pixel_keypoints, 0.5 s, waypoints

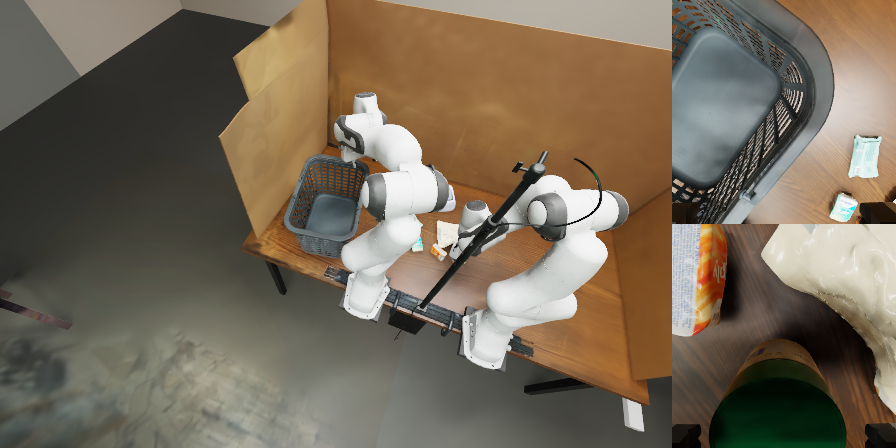R 576 114 1357, 16 65 74, 73 -58 36, 78. L 122 -261 1265, 7 68 73, 92 -33 21, 77. Camera 1300, 0 -54 -84

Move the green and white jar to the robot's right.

R631518512620552511632533511 L529369500540401501518413499
